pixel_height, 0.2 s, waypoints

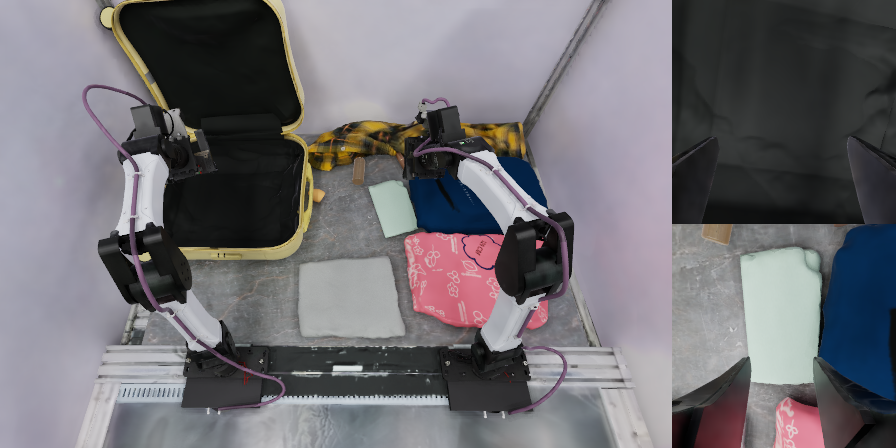R 176 760 597, -25 76 60, 97 17 18, 45. L -385 729 590, -2 78 62, 97 -13 19, 87. Camera 937, -3 86 51, 100 4 0

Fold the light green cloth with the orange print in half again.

R413174173499500500499 L197172209
